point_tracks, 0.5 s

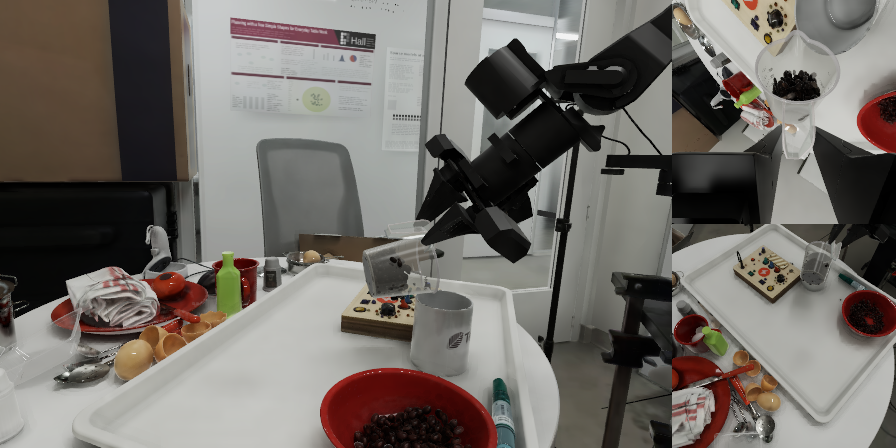R 113 6 504, -67 61 42, 19 69 -70, 20. Camera 305, 2 -98 -18
0: (505.7, 164.7, 0.453)
1: (419.9, 217.7, 0.518)
2: (431.1, 240.1, 0.490)

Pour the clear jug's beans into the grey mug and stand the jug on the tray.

0: (513.2, 163.9, 0.467)
1: (429.6, 214.7, 0.533)
2: (430.2, 222.6, 0.516)
